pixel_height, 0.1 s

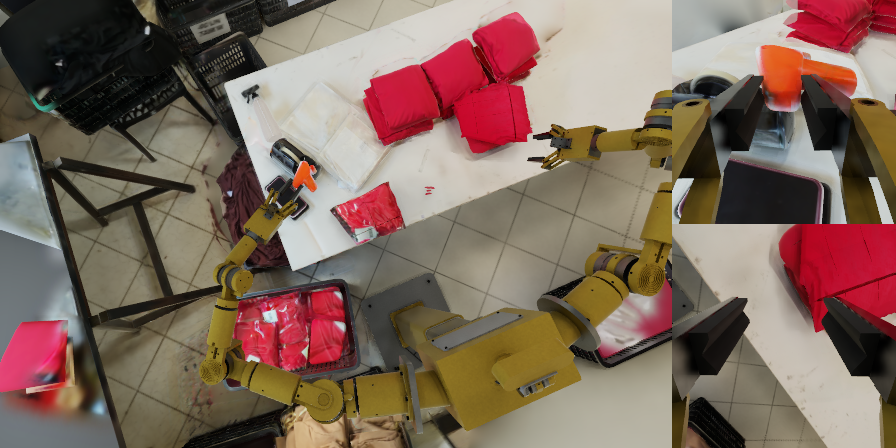R 610 1129 428, -21 94 29, 20 -25 95, 58. L -146 1231 338, 49 35 80, 85 1 -53, 28. Camera 1378, -1 99 17, 100 1 0

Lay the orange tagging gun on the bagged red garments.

R535149250500500500502 L313194144500513499472
